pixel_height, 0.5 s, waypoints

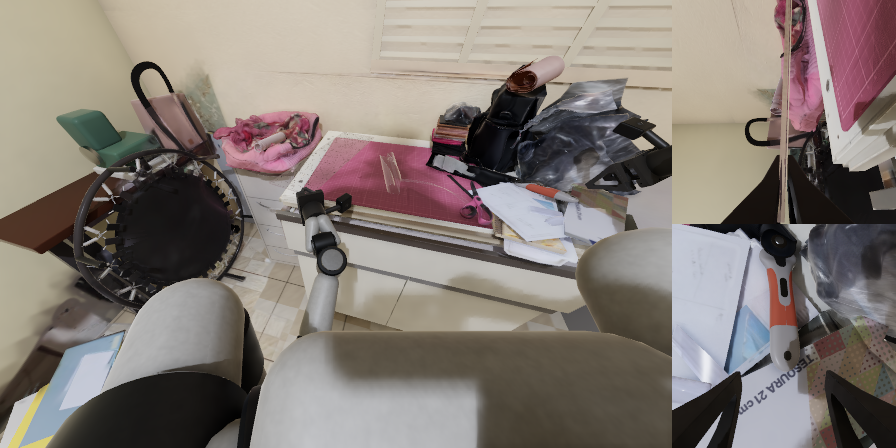R 659 307 443, -9 83 55, 91 -15 38, 55. L -92 373 496, -32 2 95, 0 100 -2, 3. Base. Camera 429, 0 72 70, 100 1 0

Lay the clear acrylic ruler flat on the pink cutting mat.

R601181123500500500499 L327198050498483499497 B500500500
